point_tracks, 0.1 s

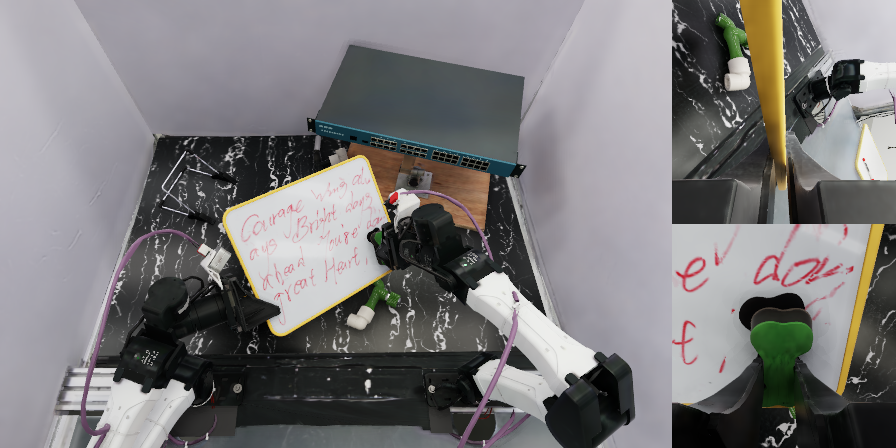R 107 54 863, -54 -20 82, 81 -39 44, 22. L -126 162 761, 86 -28 42, 44 0 -90, 4. Camera 953, 1 -50 -86
0: (423.2, 263.8, 0.765)
1: (376.9, 252.4, 0.853)
2: (391.2, 244.4, 0.872)
10: (210.8, 330.5, 0.711)
11: (273.7, 307.6, 0.750)
12: (270.1, 305.3, 0.772)

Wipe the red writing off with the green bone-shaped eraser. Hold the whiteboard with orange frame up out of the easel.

0: (395.0, 277.2, 0.743)
1: (354.6, 260.8, 0.836)
2: (361.8, 256.7, 0.845)
10: (210.8, 330.7, 0.710)
11: (273.5, 307.6, 0.751)
12: (270.5, 305.6, 0.769)
